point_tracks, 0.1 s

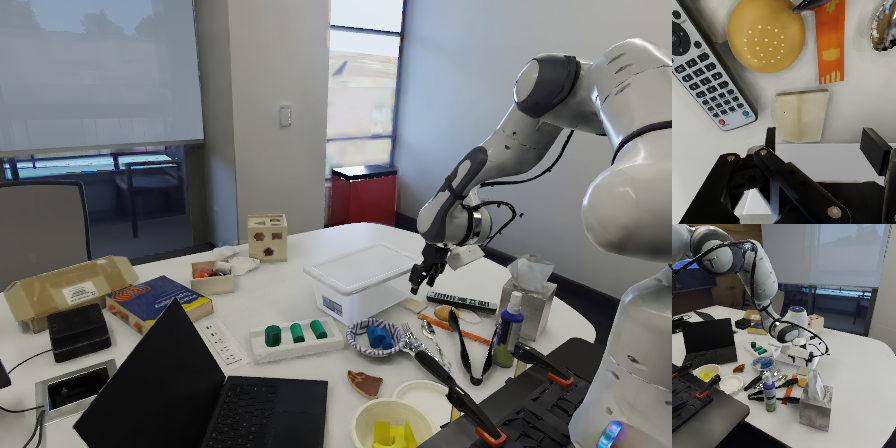R 251 189 1222, -19 87 46, -74 19 -65, 73. Camera 664, 3 -94 -34
0: (434.3, 254.5, 1.166)
1: (431.6, 284.3, 1.252)
2: (412.2, 293.6, 1.192)

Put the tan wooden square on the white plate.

0: (433.1, 259.5, 1.179)
1: (430.9, 288.0, 1.267)
2: (411.1, 297.6, 1.208)
